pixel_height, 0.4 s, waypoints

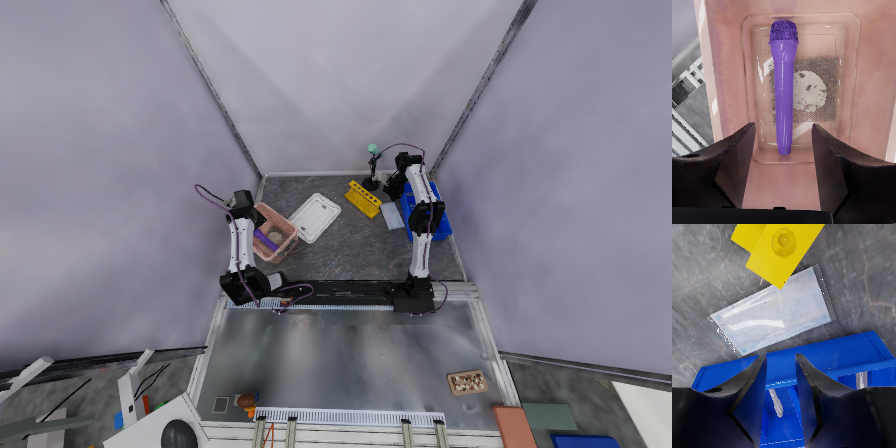R 267 806 606, -31 95 7, 23 1 97, 27. L -405 756 417, -44 82 36, 64 1 77, 50. Camera 955, -3 87 49, 100 4 0

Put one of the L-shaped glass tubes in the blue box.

R375198162510503497501 L255227199500500500499
